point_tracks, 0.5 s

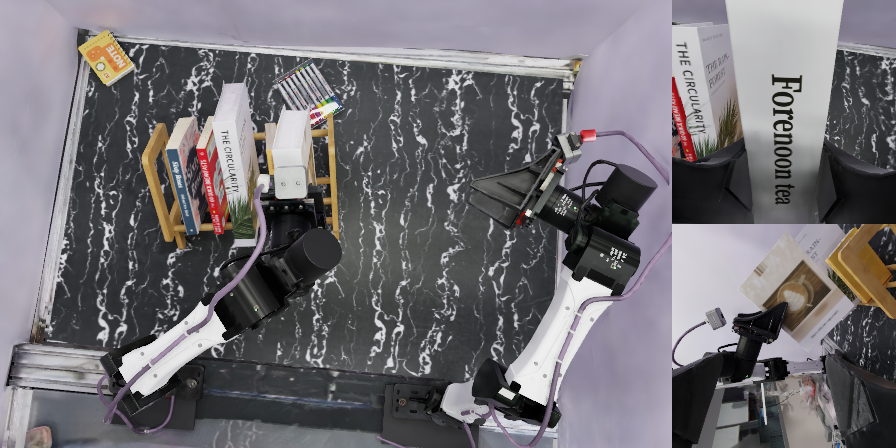R 217 -52 834, -82 -52 25, 18 19 97, 90. L -64 -58 883, -1 -86 51, 100 -4 -5, 42. Camera 1231, 0 -13 -99
0: (552.8, 231.3, 0.804)
1: (482.7, 180.2, 0.781)
2: (477.5, 198.1, 0.887)
10: (293.5, 254.8, 0.822)
11: (315.0, 187.0, 0.881)
12: (276.5, 188.7, 0.885)

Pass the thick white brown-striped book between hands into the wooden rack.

0: (553.0, 230.0, 0.806)
1: (483.0, 178.8, 0.783)
2: (477.9, 197.2, 0.890)
10: (292.8, 252.8, 0.833)
11: (302.5, 186.4, 0.894)
12: (282.9, 187.1, 0.893)
